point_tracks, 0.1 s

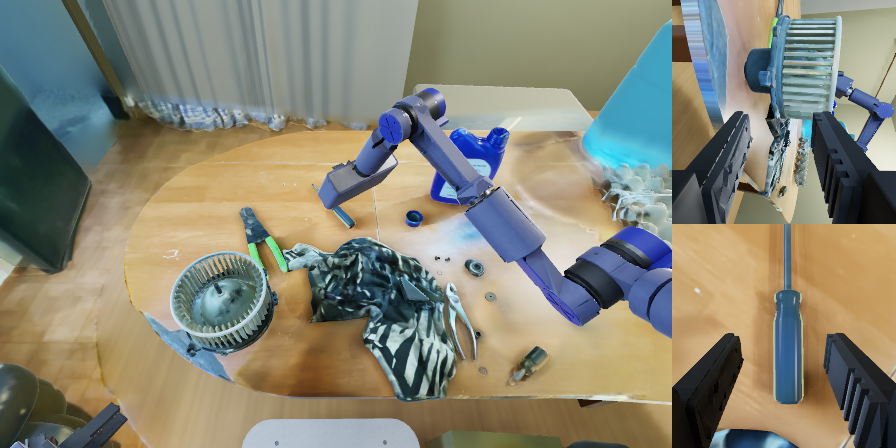R 16 -60 739, -25 30 92, 81 -45 37, 36. L -302 263 429, 47 -52 71, 12 -76 -63, 26. Base. Head 0 52. Camera 612, 1 -63 -78
0: (359.3, 175.1, 0.629)
1: (332.8, 203.3, 0.729)
2: (352.3, 193.2, 0.749)
10: (2.5, 526.6, 0.344)
11: (105.3, 413.1, 0.415)
12: (116.4, 425.9, 0.444)
base: (0.000, 0.000, 0.000)
head: (-0.001, 0.905)

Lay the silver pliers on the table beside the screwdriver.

0: (372.3, 171.3, 0.589)
1: (342.4, 200.3, 0.690)
2: (363.5, 190.5, 0.710)
10: (2.5, 526.6, 0.343)
11: (105.6, 413.3, 0.415)
12: (116.2, 425.7, 0.443)
base: (0.000, 0.000, 0.001)
head: (0.000, 0.904)
